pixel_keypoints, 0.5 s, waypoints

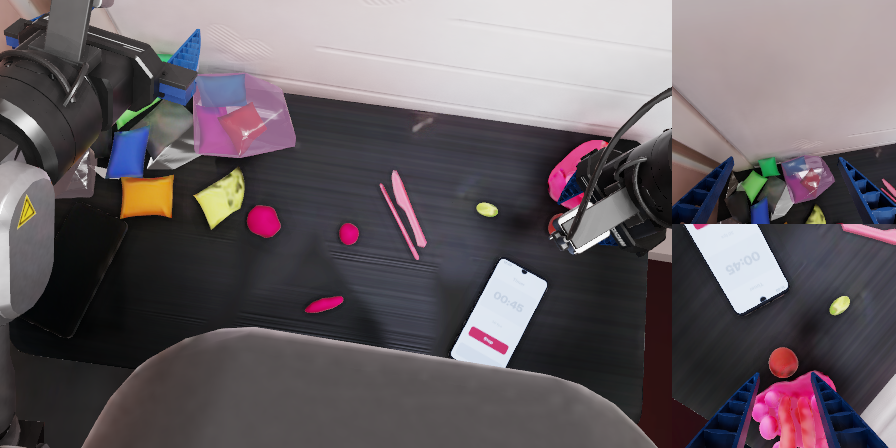R 294 -8 916, -26 24 94, -53 -84 7, 50. L -182 -186 704, 24 -62 74, 95 30 -6, 101. Camera 941, 0 -21 -98

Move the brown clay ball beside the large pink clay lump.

R783459540740532536711467535
